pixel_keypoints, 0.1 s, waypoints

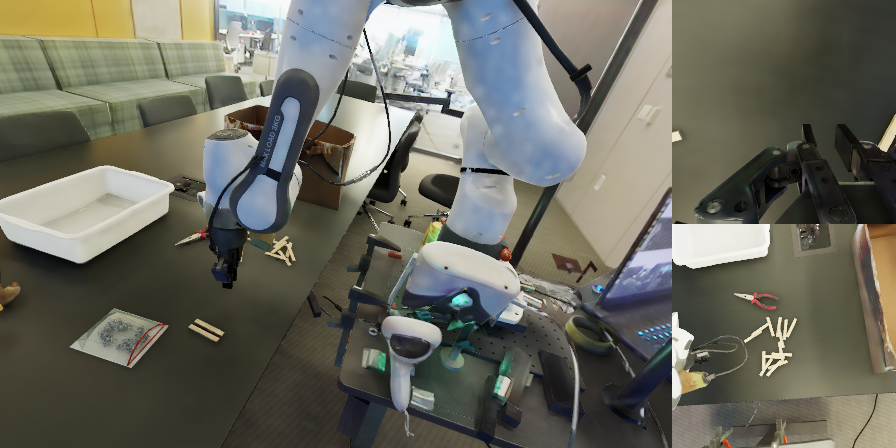R -245 129 752, -16 84 52, -8 51 -86, 21. Camera 599, 16 -85 -51

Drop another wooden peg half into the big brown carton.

R411497561412553549409566559
